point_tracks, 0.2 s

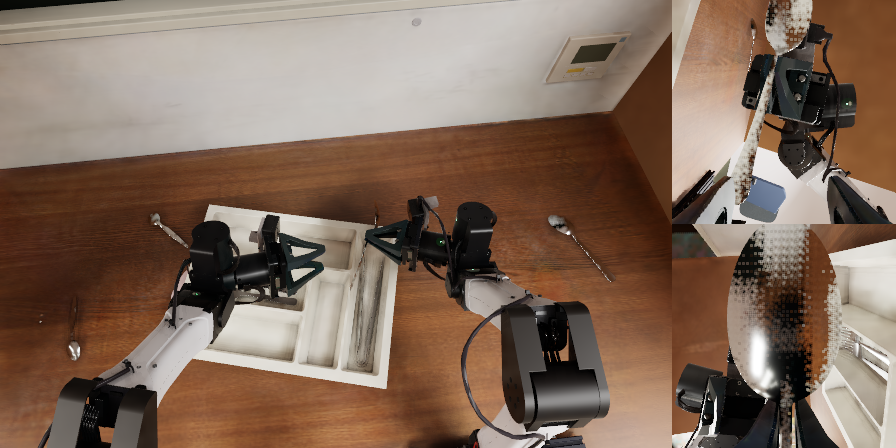R 67 24 823, -96 -17 23, 11 52 85, 9. L -31 61 768, 96 -15 25, 8 -68 -73, 47. Camera 917, -2 -45 -89
0: (437.0, 248.5, 0.795)
1: (371.6, 232.9, 0.811)
2: (372.3, 240.5, 0.835)
10: (248.5, 271.2, 0.738)
11: (318.9, 246.8, 0.744)
12: (316.9, 270.6, 0.792)

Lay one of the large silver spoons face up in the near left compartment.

0: (420.7, 250.1, 0.777)
1: (353.3, 237.7, 0.782)
2: (352.9, 244.7, 0.797)
10: (255.3, 271.7, 0.740)
11: (326.4, 250.7, 0.733)
12: (325.8, 275.6, 0.781)
